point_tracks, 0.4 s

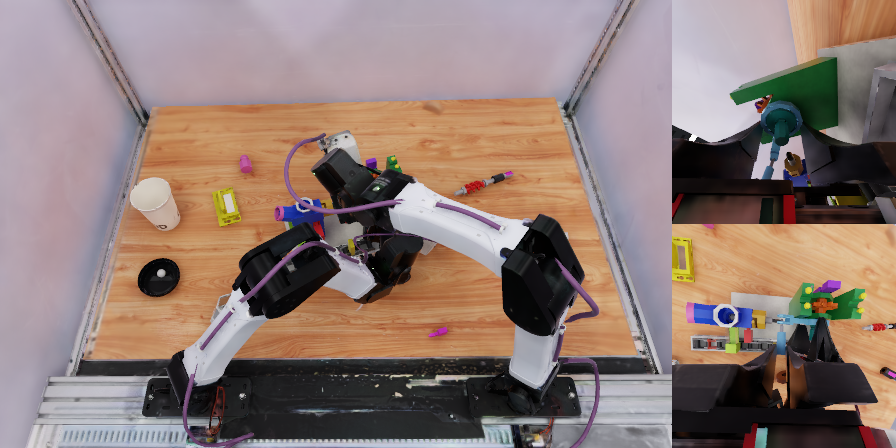R 29 -39 947, -13 -21 97, 93 -35 5, 13. L 87 -55 1031, 2 -79 62, -24 60 77, 59. Camera 955, -4 -51 -86
0: (361.7, 216.5, 0.831)
1: (342.8, 207.4, 0.946)
2: (358.2, 201.7, 0.948)
10: (377.5, 243.6, 0.957)
11: (370.5, 210.0, 1.061)
12: (381.5, 186.9, 1.001)

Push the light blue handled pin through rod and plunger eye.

0: (360.1, 219.1, 0.832)
1: (346.0, 208.5, 0.948)
2: (355.4, 205.0, 0.948)
10: (378.9, 242.8, 0.958)
11: (375.6, 203.1, 1.046)
12: (380.4, 192.1, 1.016)
